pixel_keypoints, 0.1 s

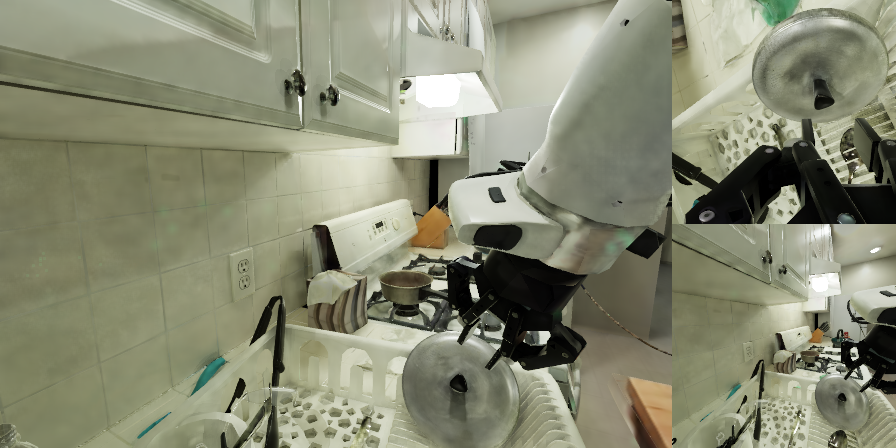R 167 141 377, -7 77 63, 61 54 -59, 35. Camera 401, -2 -99 -17

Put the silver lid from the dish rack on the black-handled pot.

R676610554614672551659735541
